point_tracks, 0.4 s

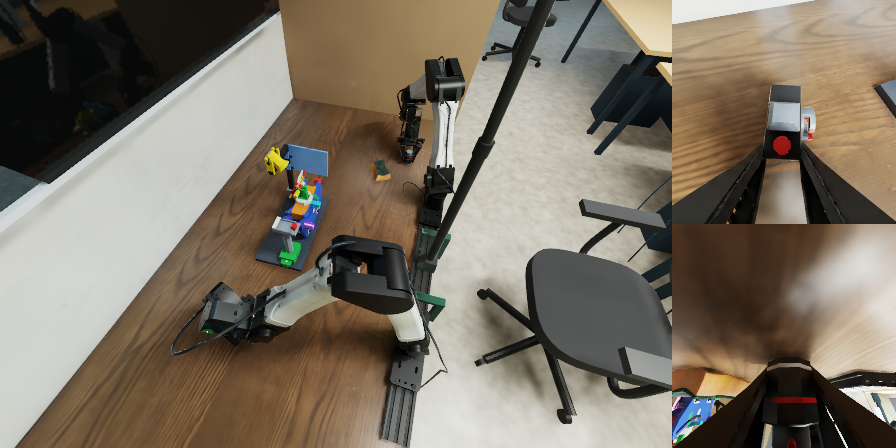R 291 -261 1177, -5 93 36, 100 7 -5, 38. L -262 233 743, -52 13 84, 60 -65 47, 33. Camera 782, 0 -62 -79
0: (411.8, 128.8, 1.135)
1: (400.4, 159.4, 1.179)
2: (414.8, 160.3, 1.176)
10: (246.4, 322.1, 0.642)
11: (241.8, 306.6, 0.755)
12: (226.1, 323.1, 0.730)

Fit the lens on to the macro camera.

0: (413.7, 119.2, 1.104)
1: (403.4, 150.9, 1.150)
2: (415.1, 151.6, 1.148)
10: (241.5, 315.8, 0.612)
11: (233.2, 302.4, 0.720)
12: (220.8, 314.6, 0.700)
